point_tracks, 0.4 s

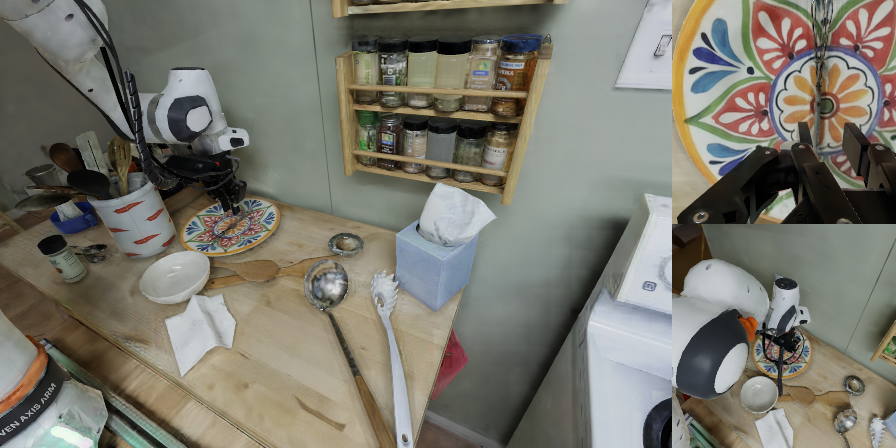R -280 -42 877, 7 80 59, -89 -22 41, 30. Camera 525, -8 -80 -59
0: (218.5, 167.6, 0.806)
1: (238.2, 210.2, 0.867)
2: (224.1, 206.3, 0.888)

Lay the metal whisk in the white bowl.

0: (223.8, 176.6, 0.828)
1: (243.2, 217.5, 0.888)
2: (229.3, 213.8, 0.908)
